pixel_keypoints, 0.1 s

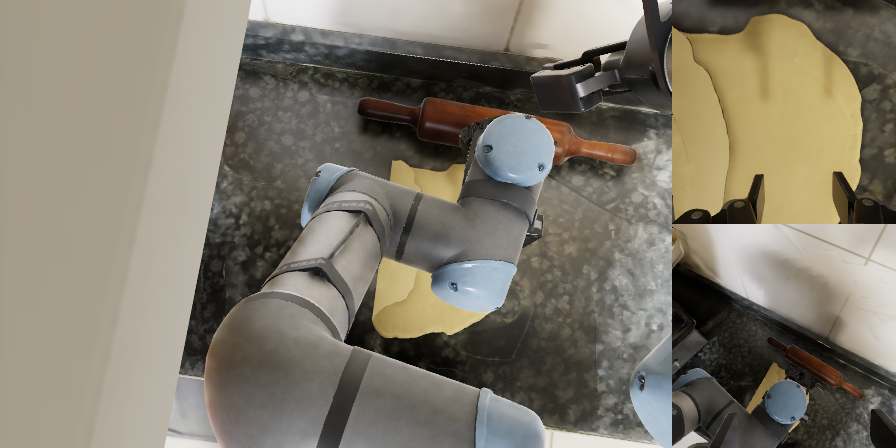R 202 -127 796, -18 -15 97, 93 -36 11, 88. L 178 22 1334, -1 32 95, 99 12 -3, 50. Camera 1336, 0 -31 -95

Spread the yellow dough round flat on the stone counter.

L633475501647525501596516501
